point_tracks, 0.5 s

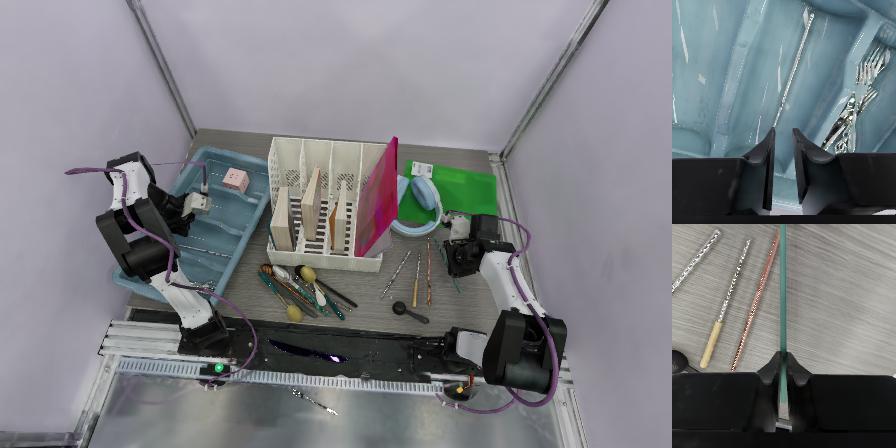R 326 129 984, -12 12 99, 97 -22 14, 6. L -420 17 984, 42 48 77, 10 82 -57, 17. Camera 978, 2 -51 -86
0: (473.4, 270.2, 0.865)
1: (447.7, 271.0, 0.982)
2: (456.0, 268.8, 0.985)
10: (151.7, 208.0, 0.892)
11: (186.0, 235.6, 0.973)
12: (187.9, 224.8, 0.994)

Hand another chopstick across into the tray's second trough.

0: (467.3, 283.7, 0.810)
1: (439.4, 285.4, 0.924)
2: (446.0, 283.0, 0.928)
10: (164.3, 205.6, 0.866)
11: (200.7, 230.4, 0.953)
12: (202.3, 218.9, 0.969)
